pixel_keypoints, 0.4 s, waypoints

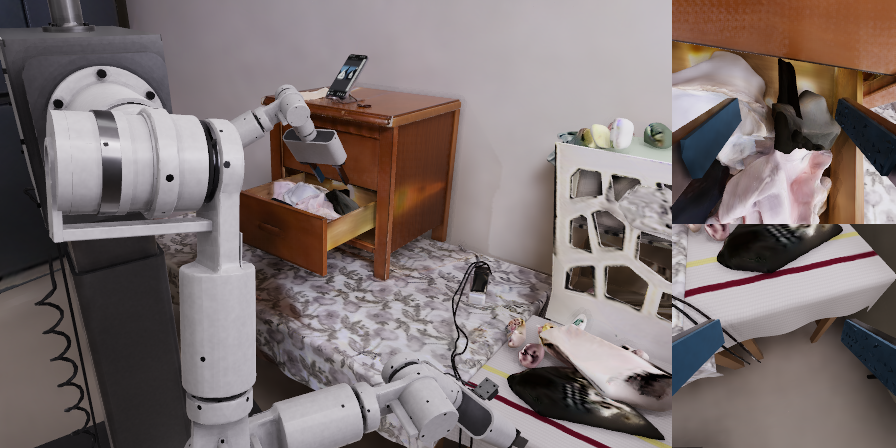R 286 354 898, 62 48 63, 54 32 -78, 94. L -9 -131 1473, 36 57 74, 84 14 -52, 76. Base. Head 23 46. Camera 778, 0 -92 -40

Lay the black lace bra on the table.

R629771500 L482393501511437502486433499 B500500500 E500500
